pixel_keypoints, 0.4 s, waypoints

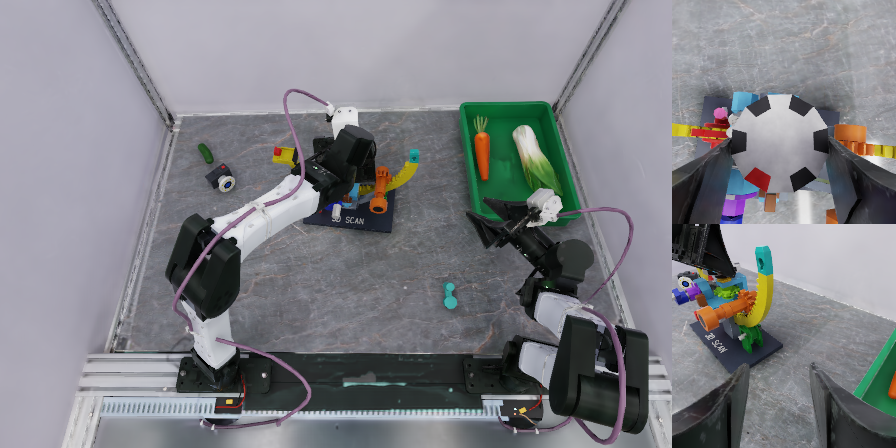R 294 -34 857, -64 -72 25, 77 -58 28, 45. L 29 -135 952, 11 -47 88, 99 -5 -15, 70. Camera 948, -4 -48 -88

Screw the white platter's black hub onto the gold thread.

R687541500634488501654464499 L511443502531410505494410496
